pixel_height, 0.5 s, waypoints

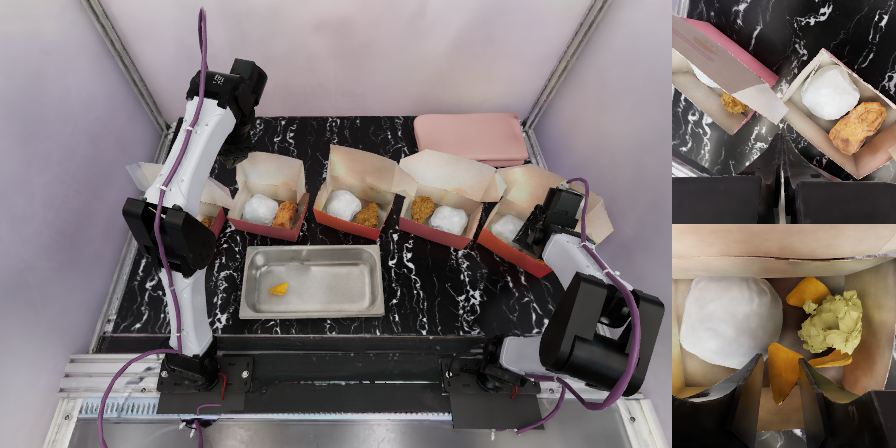R 460 792 410, 41 76 51, 79 -1 -61, 31. L -247 628 535, -41 84 37, 88 26 39, 0. Camera 853, -1 86 51, 100 1 0

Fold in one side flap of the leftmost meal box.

R546226081524499484498 L231169172500500500500
